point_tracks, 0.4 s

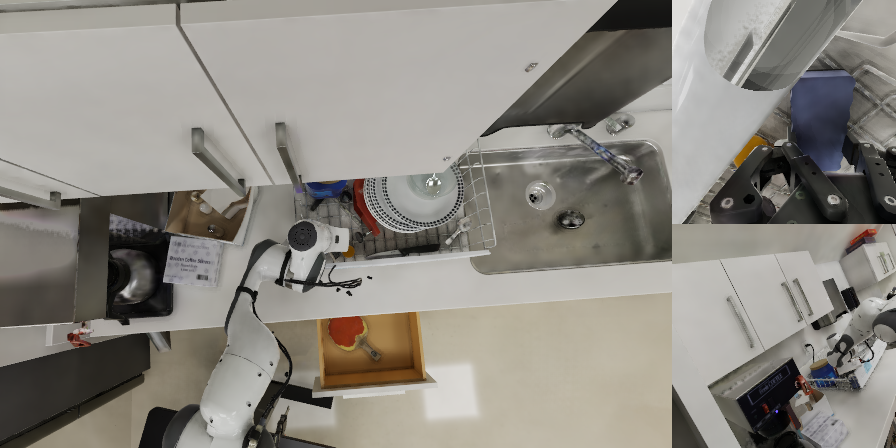R -23 52 1154, 15 8 99, -65 -75 16, 50. Camera 1167, 1 -16 -99
0: (321.6, 238.8, 1.036)
1: (335.8, 248.3, 1.148)
2: (321.9, 232.0, 1.160)

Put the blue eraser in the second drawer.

0: (321.7, 233.0, 0.954)
1: (332.6, 238.9, 1.070)
2: (326.5, 231.7, 1.075)
